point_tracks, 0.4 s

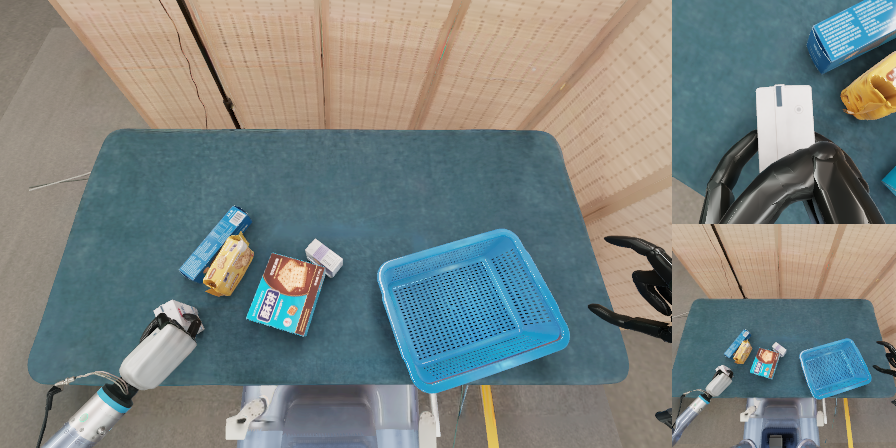R 376 74 402, -65 -20 73, -13 -92 -37, 100, tips -26 71 136, -32 156 134, -34 78 85, -46 79 69, -62 78 62. L -343 207 606, -26 -6 96, 86 -47 20, 39, tips 21 94 116, 39 128 134, 37 79 83, 48 81 66, 63 82 57. Camera 733, 1 -38 -92
0: (752.1, 313.9, 0.314)
1: (596.6, 312.2, 0.424)
2: (614.7, 238.5, 0.380)
3: (-0.026, 0.071, 0.136)
4: (-0.032, 0.156, 0.134)
5: (-0.034, 0.078, 0.085)
6: (-0.046, 0.079, 0.069)
7: (-0.062, 0.078, 0.062)
10: (153.0, 350.4, 0.491)
11: (186.8, 315.1, 0.612)
12: (159.2, 330.3, 0.601)
13: (0.021, 0.094, 0.116)
14: (0.039, 0.128, 0.134)
15: (0.037, 0.079, 0.083)
16: (0.048, 0.081, 0.066)
17: (0.063, 0.082, 0.057)

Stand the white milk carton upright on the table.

0: (752.0, 314.1, 0.315)
1: (596.6, 312.3, 0.424)
2: (614.7, 238.7, 0.380)
10: (152.8, 350.2, 0.491)
11: (186.2, 315.0, 0.612)
12: (159.7, 329.6, 0.601)
14: (0.039, 0.128, 0.133)
